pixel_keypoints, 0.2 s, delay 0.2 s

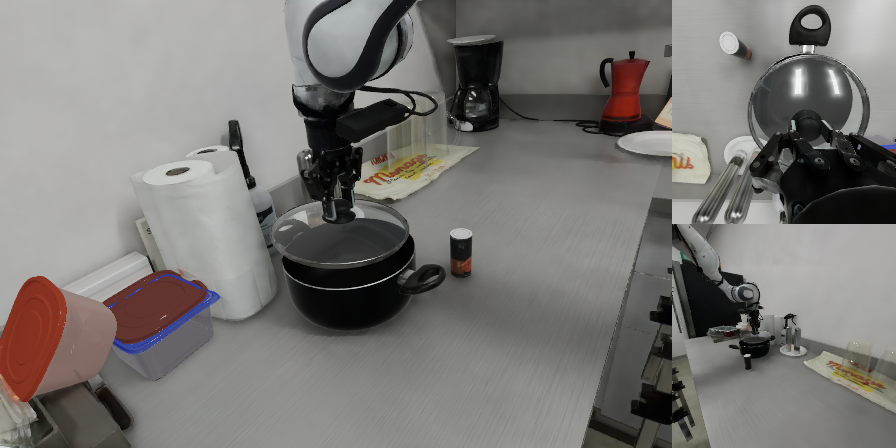R 6 -27 712, 13 88 45, -63 42 -65, 47. Camera 483, -13 -88 -45

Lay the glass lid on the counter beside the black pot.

R493364479508462462498471498
